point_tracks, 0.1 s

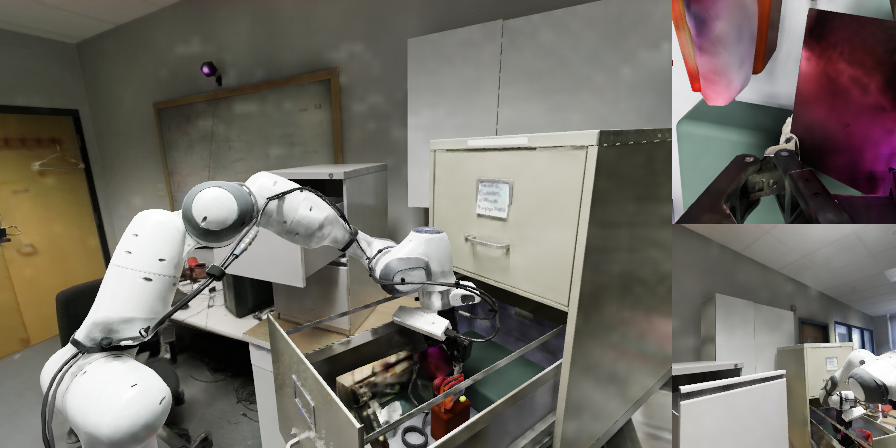R 273 341 794, 21 95 22, -59 -6 81, 49. Camera 764, -5 -97 -23
0: (441.3, 320.4, 0.767)
1: (460.7, 370.0, 0.766)
2: (436.2, 358.5, 0.822)

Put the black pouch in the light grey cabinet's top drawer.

0: (439.7, 282.4, 0.727)
1: (456.0, 327.1, 0.754)
2: (445.0, 323.1, 0.777)
